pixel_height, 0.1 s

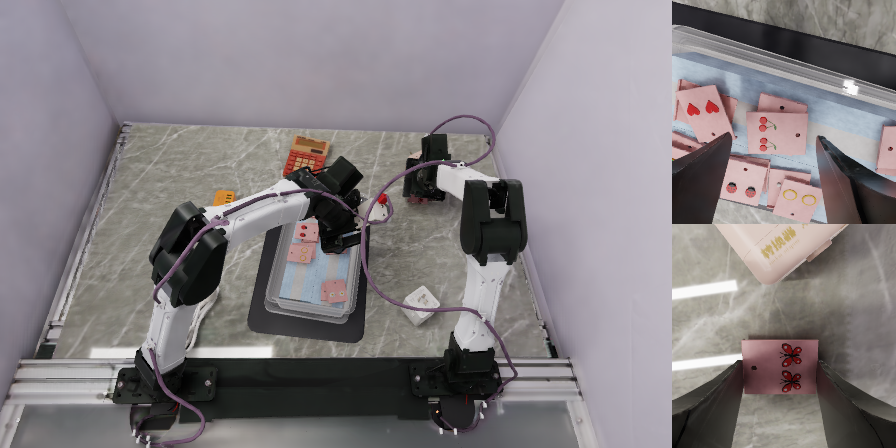R 292 914 691, 5 84 55, 99 0 -10, 55. L 63 828 494, 48 87 14, 11 10 -99, 68. Camera 933, 6 84 54, 100 -7 0

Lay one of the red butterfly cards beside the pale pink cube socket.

R419194019501500499494 L340236106500500499499
